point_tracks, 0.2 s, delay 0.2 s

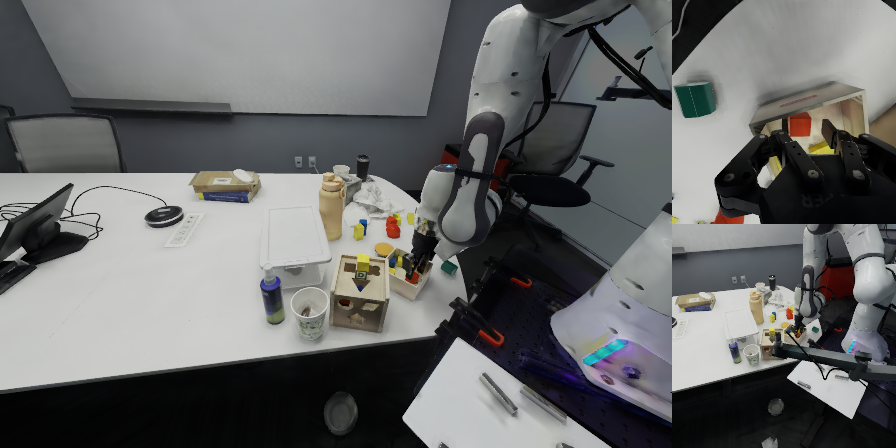R 248 153 772, -5 84 55, -82 28 -50, 49. Camera 598, 4 -83 -56
0: (424.4, 242.4, 0.706)
1: (422.1, 268.7, 0.789)
2: (407.5, 277.0, 0.754)

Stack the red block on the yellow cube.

0: (421.9, 245.3, 0.719)
1: (420.0, 270.4, 0.803)
2: (405.8, 278.9, 0.769)
